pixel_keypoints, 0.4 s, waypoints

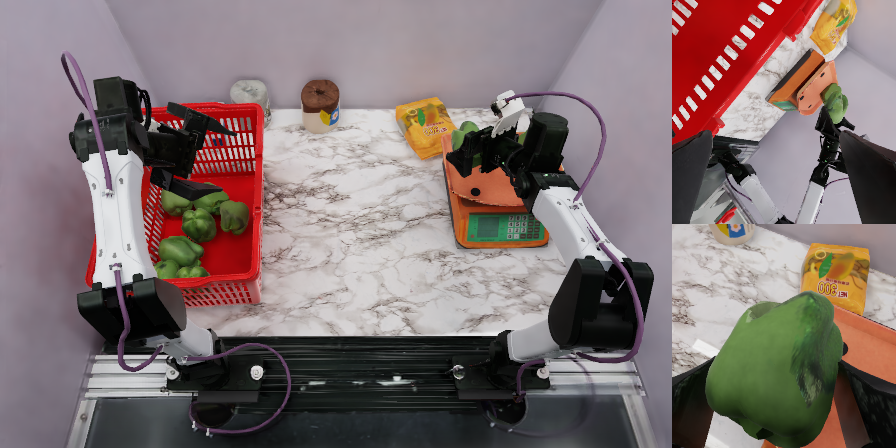R 292 -172 923, -48 -54 69, 86 -42 28, 87. L -220 -123 789, 43 -10 90, 31 -91 -25, 103. Camera 959, 0 -49 -87

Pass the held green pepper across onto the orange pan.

R675418591632388602657374576 L351418637379402664362486600
